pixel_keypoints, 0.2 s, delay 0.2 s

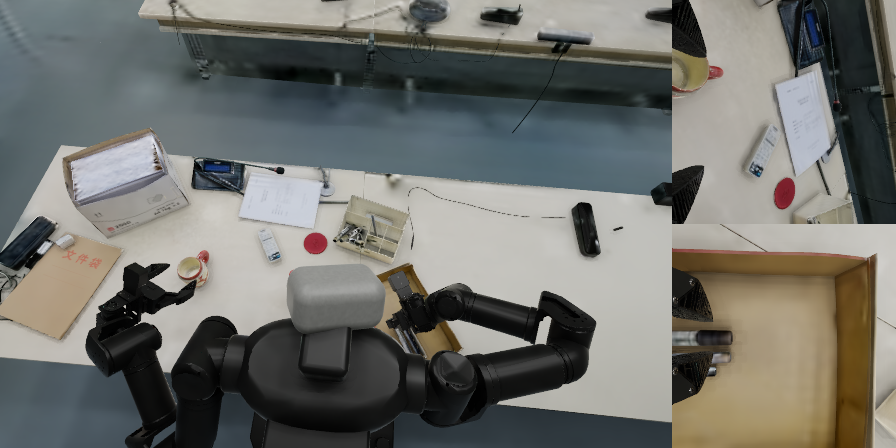R 196 313 1243, -12 30 95, 91 -36 23, 27. L -446 141 1123, 36 -36 86, 88 45 -18, 92. Camera 1304, 2 -47 -88

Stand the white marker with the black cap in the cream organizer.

R568639504553652501567641503
